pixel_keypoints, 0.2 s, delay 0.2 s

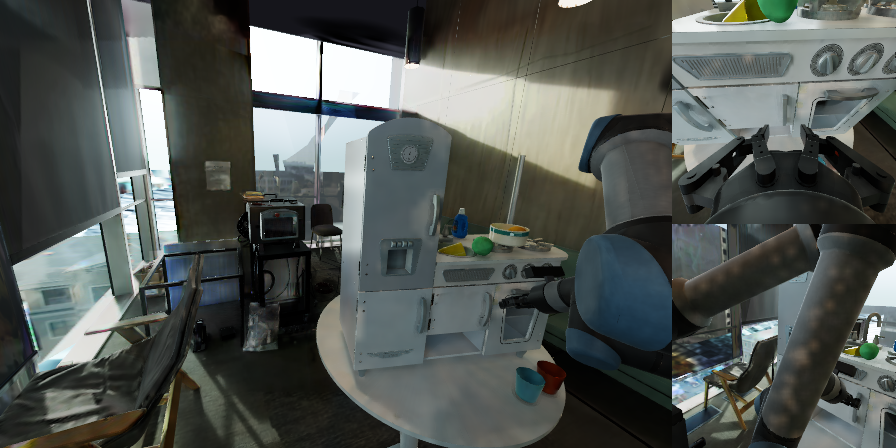R 539 246 780, -10 41 90, 99 1 11, 50. Camera 754, 3 -97 -23

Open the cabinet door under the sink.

R684617600651627586667628581
